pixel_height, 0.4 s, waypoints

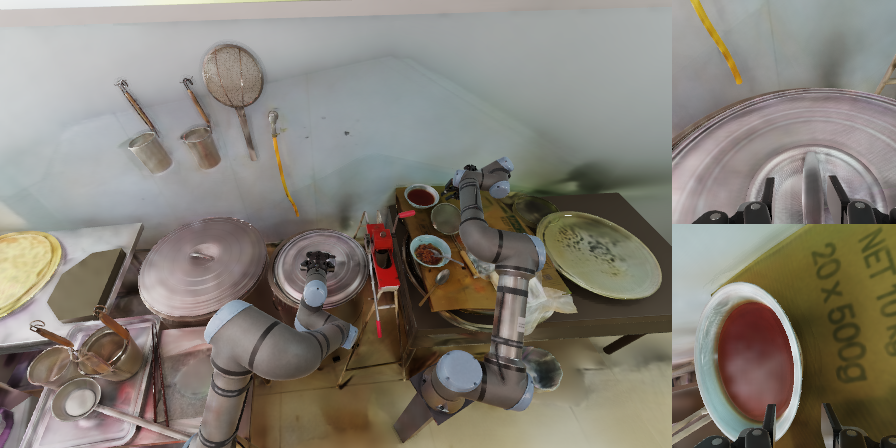R 547 1058 1152, -61 77 19, 76 63 -16, 35. L -76 1077 773, -3 54 84, 100 8 -2, 39. Camera 1198, 0 74 67, 100 0 0

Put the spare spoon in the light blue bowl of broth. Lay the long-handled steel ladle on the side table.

R452200194528465460501 L291274169488464491499
